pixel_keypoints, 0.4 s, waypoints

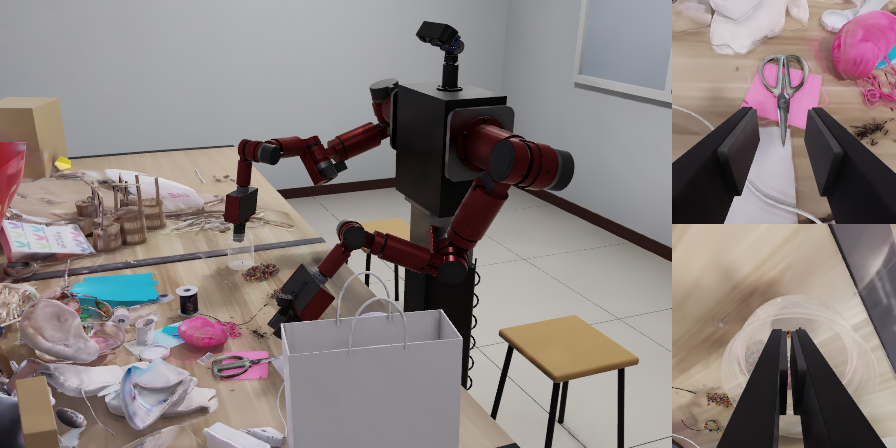R -298 40 2107, -12 96 26, 25 -23 94, 3. L -134 241 1592, -64 77 3, -35 -32 88, 34. Camera 857, 0 -94 -34

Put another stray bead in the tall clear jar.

R406472502401531499406526505 L475596500439646502446664498
